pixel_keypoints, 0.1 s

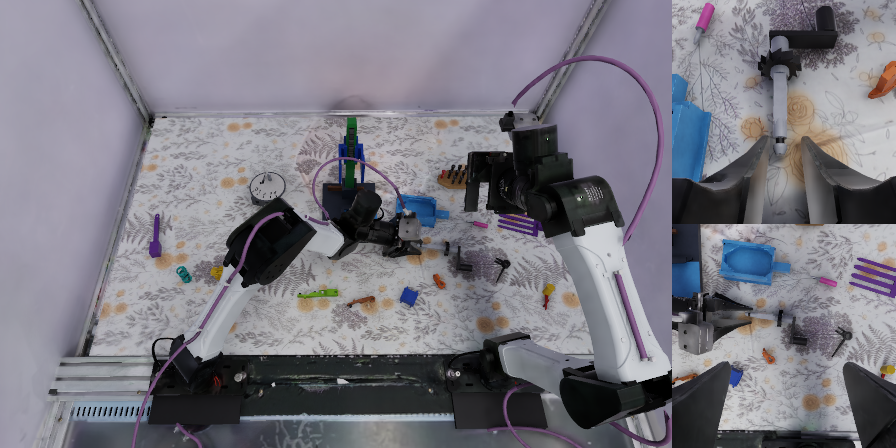R 285 -52 793, -1 -25 97, 100 -1 1, 86. L 200 54 1058, 96 21 19, -13 93 -34, 25. Camera 958, 0 -51 -86

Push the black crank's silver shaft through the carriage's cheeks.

R683479500625458500686458500 L542518499588543499589521497
